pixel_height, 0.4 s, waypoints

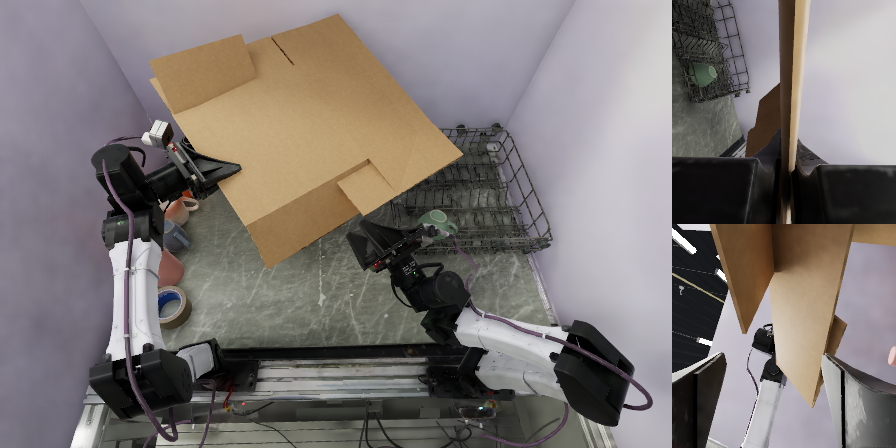R 48 620 393, -53 -37 76, -26 93 27, 80. L -198 536 484, 77 2 64, 18 -97 -19, 4. Camera 956, 0 83 55, 100 0 0

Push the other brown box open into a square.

R339245318504505502512 L233168420500500500496
